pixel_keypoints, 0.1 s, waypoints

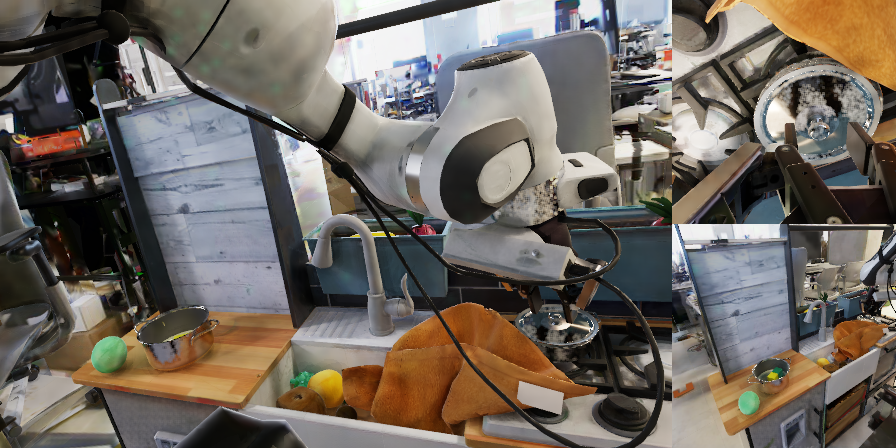R 289 114 571, 40 80 45, -64 -11 76, 42. Camera 420, -18 -94 -30

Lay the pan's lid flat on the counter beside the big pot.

R699532508739643511696625505
